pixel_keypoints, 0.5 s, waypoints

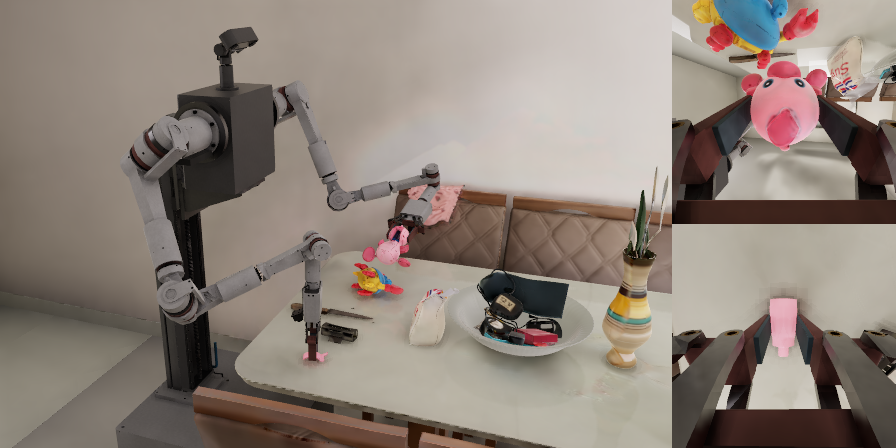R -60 336 1702, -1 94 34, 7 -34 94, 27. L 201 44 2078, -46 56 -69, 87 16 -46, 64. Camera 926, 0 -94 -34

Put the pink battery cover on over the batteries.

R478619496477686499479674495 L576490500568522505556519495
